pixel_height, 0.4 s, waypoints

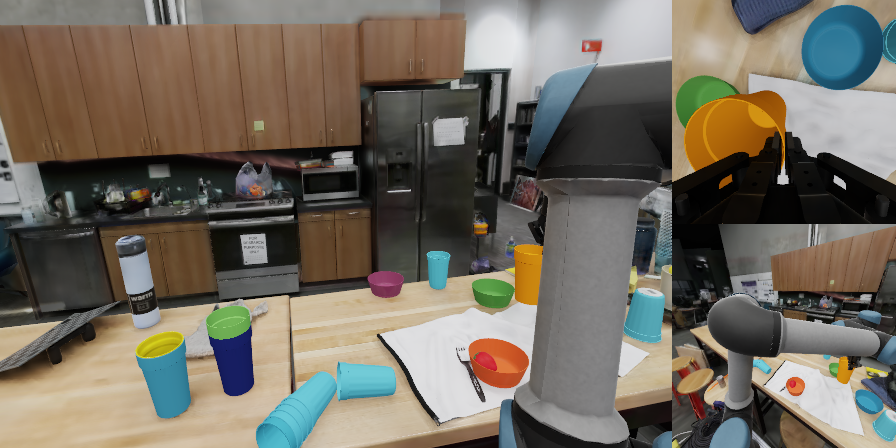R 538 348 841, -5 100 6, 57 8 -82, 3. Camera 540, -2 27 96, 100 6 0

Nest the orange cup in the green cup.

R548245220501500500497
